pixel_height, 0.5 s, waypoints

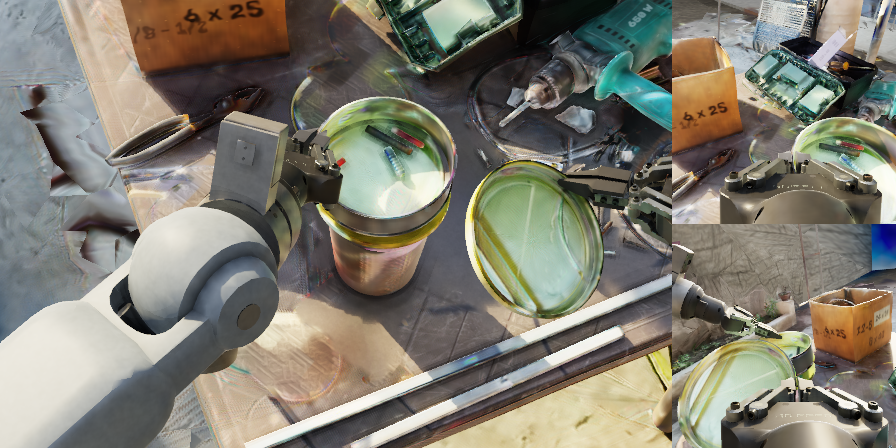R 202 736 447, -88 30 37, 43 18 88, 4. L -15 769 517, 25 58 78, 95 -1 -30, 6. Camera 966, 0 88 48, 100 0 0

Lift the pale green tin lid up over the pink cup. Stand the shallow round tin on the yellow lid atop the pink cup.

R589157242503495502496 L320135198500500500494
